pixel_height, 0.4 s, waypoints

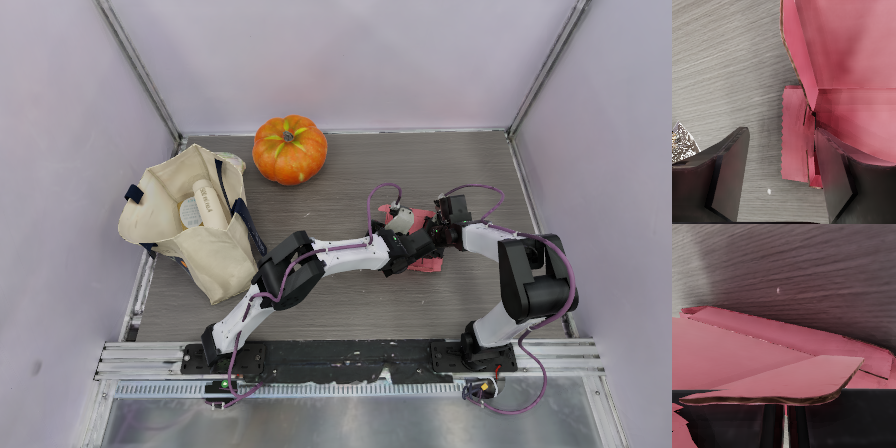R 197 945 455, -41 84 36, 84 50 -21, 0. L 89 931 462, -12 67 73, 92 35 -17, 56. Camera 962, -2 87 50, 100 2 0

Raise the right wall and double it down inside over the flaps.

R414255008495501496500 L375246033500500497499
